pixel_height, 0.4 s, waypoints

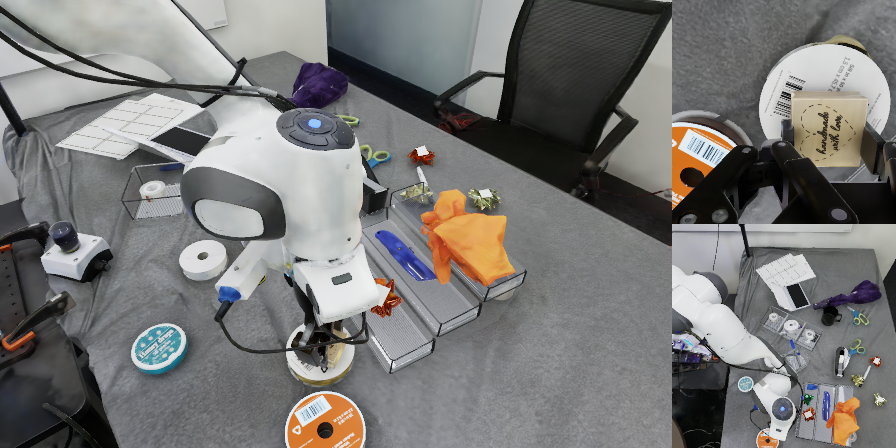R -26 532 349, 0 100 1, 41 0 91, 50. Camera 572, -2 66 75, 100 3 0

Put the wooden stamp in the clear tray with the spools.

R320283162500500500460
